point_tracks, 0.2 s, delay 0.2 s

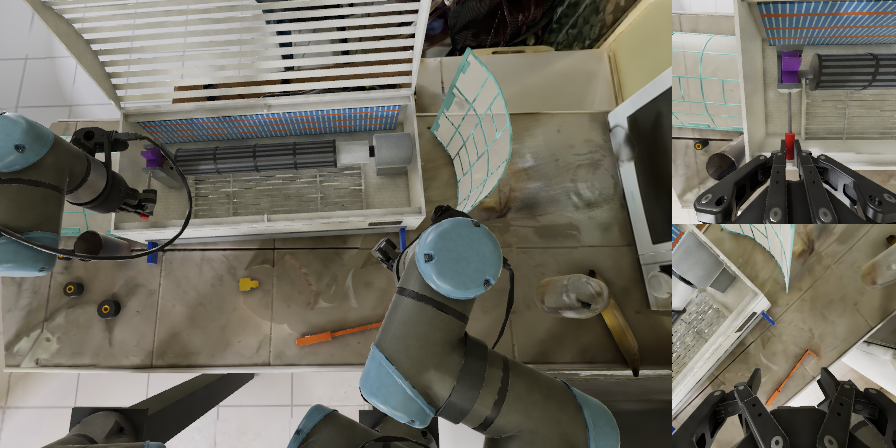R 123 96 647, 5 21 98, 74 65 -18, 87. L -385 -29 752, 4 21 98, 100 -5 -3, 15. Camera 852, -5 -21 -98
0: (419.2, 273.9, 0.530)
1: (383.8, 258.7, 0.657)
2: (431.7, 300.7, 0.638)
10: (105.4, 191.9, 0.635)
11: (152.4, 209.1, 0.751)
12: (135.3, 210.1, 0.752)

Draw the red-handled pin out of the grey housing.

0: (419.3, 273.9, 0.530)
1: (383.8, 258.6, 0.657)
2: (431.9, 300.8, 0.638)
10: (89.1, 211.8, 0.584)
11: (138.9, 226.1, 0.701)
12: (128.3, 226.7, 0.702)
